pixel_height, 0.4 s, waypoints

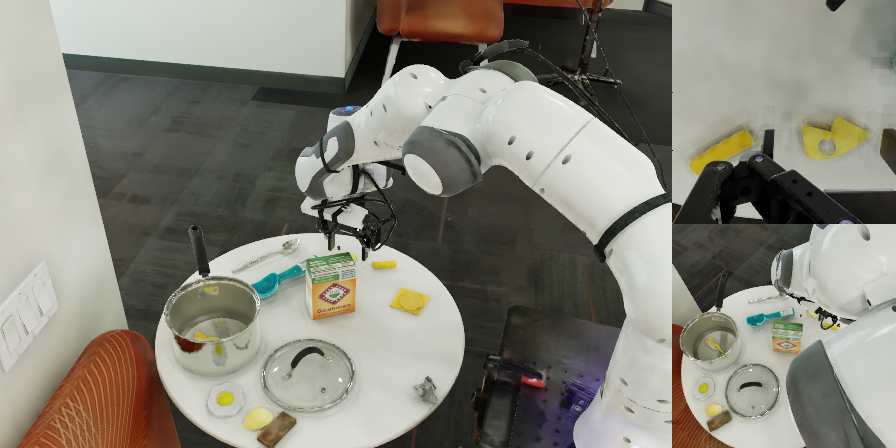R 26 953 1189, 0 100 -4, -89 2 46, 78. Camera 973, 0 59 81, 100 0 0

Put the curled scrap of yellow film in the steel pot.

R344254012502501501501
